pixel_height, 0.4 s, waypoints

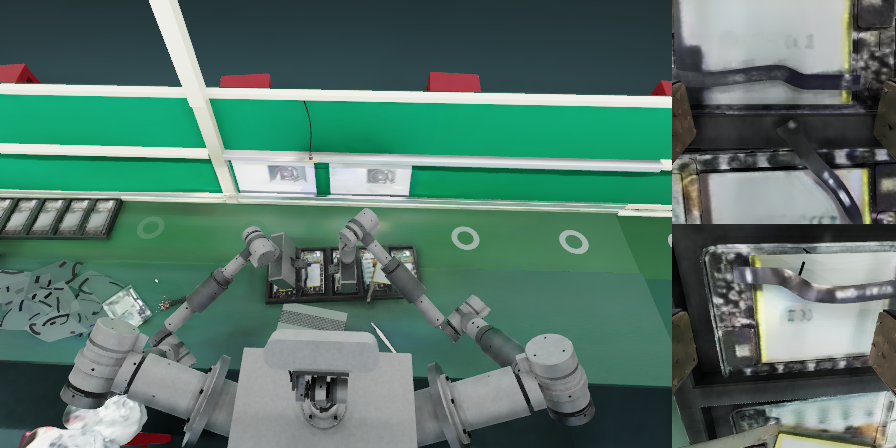R 23 1167 576, 0 99 10, -3 -10 99, 78. L -128 1176 590, 34 94 7, 3 7 -100, 78. Camera 1217, -1 83 56, 100 1 0

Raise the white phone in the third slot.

R347279040500499501500
